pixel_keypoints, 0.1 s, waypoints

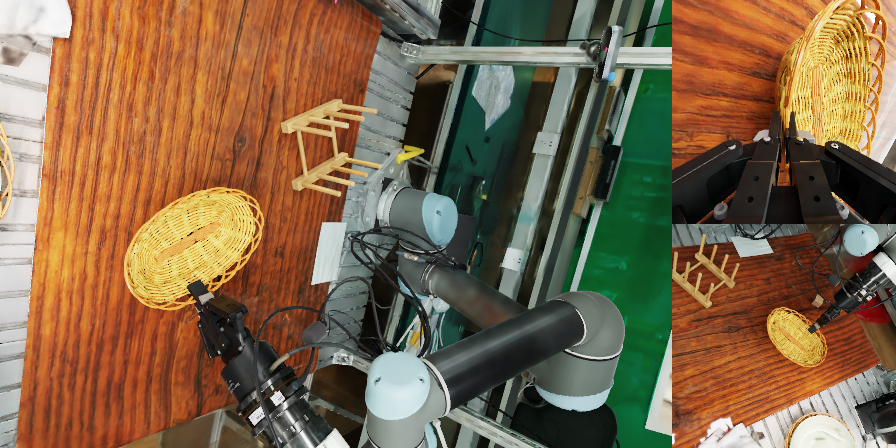R -197 97 635, -63 -73 28, 41 -61 -68, 6. Camera 578, 78 23 -58

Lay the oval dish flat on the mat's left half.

R395724533346629517349619524
